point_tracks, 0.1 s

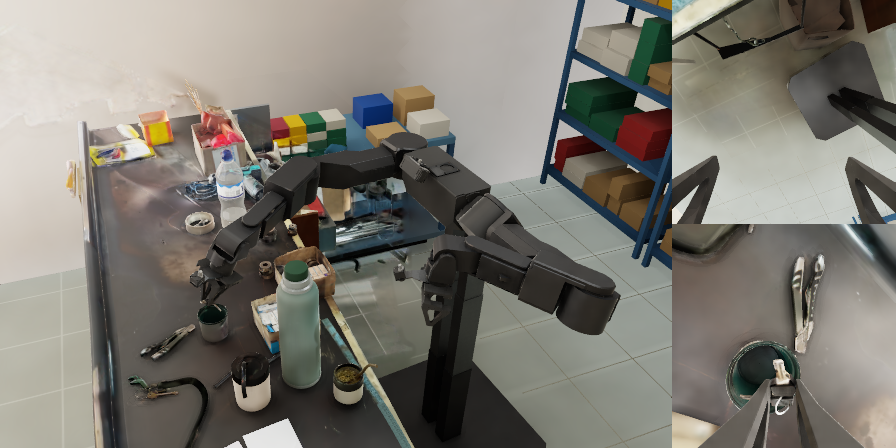R -315 184 1567, -42 83 37, -80 -53 29, 19. L 226 201 1531, -13 81 57, 10 -56 82, 99. Base. Camera 1156, 0 -83 -56
0: (225.3, 259.3, 1.523)
1: (213.9, 303.3, 1.561)
2: (202.2, 294.4, 1.572)
10: (441.1, 269.1, 1.463)
11: (429.1, 291.3, 1.580)
12: (430.4, 324.6, 1.482)
base: (0.000, 0.000, 0.000)

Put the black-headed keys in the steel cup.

0: (224.7, 262.0, 1.529)
1: (211.1, 304.4, 1.568)
2: (203.1, 298.2, 1.576)
10: (441.1, 269.1, 1.463)
11: (429.1, 291.4, 1.580)
12: (430.4, 324.6, 1.482)
